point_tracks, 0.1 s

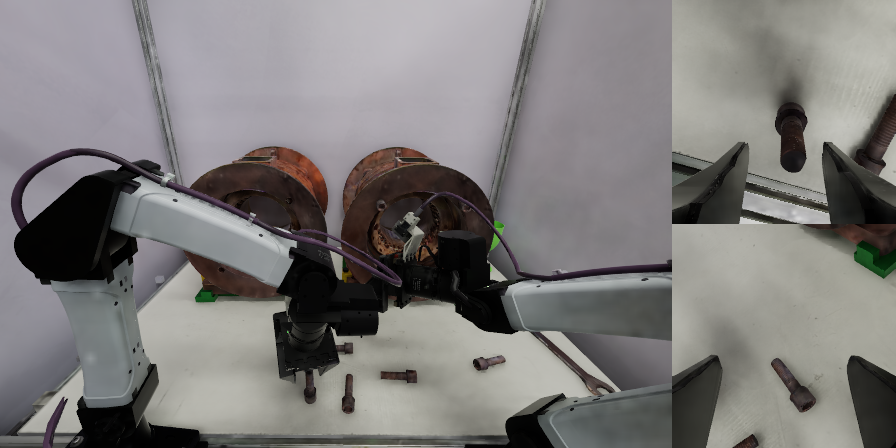R 64 136 560, -82 -4 57, 57 -3 82, 74. L -55 263 491, -15 63 76, 96 -10 28, 44. Camera 500, 0 -93 -37
0: (426.0, 301.8, 0.492)
1: (355.3, 295.7, 0.522)
2: (377.3, 285.1, 0.599)
10: (311.1, 351.6, 0.400)
11: (322.6, 365.5, 0.500)
12: (287.8, 374.4, 0.483)

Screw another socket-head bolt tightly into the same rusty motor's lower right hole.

0: (425.9, 301.8, 0.492)
1: (355.3, 295.6, 0.522)
2: (377.4, 285.1, 0.599)
10: (313.6, 356.3, 0.406)
11: (324.5, 369.4, 0.506)
12: (289.9, 378.3, 0.488)
